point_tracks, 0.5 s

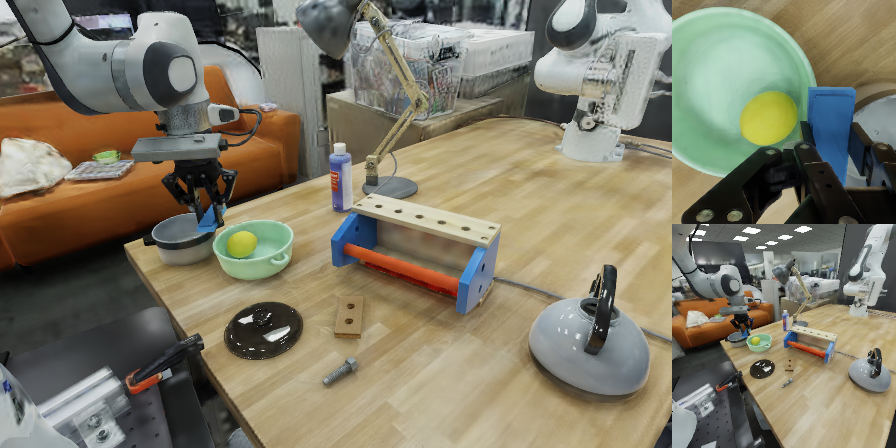R -244 -15 776, 6 88 48, -100 5 4, 31. Camera 446, -5 -88 -48
0: (195.4, 156.7, 0.719)
1: (222.5, 215.7, 0.775)
2: (196.5, 217.0, 0.777)

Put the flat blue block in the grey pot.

0: (171.9, 157.0, 0.738)
1: (192.1, 215.0, 0.795)
2: (182.2, 215.4, 0.796)
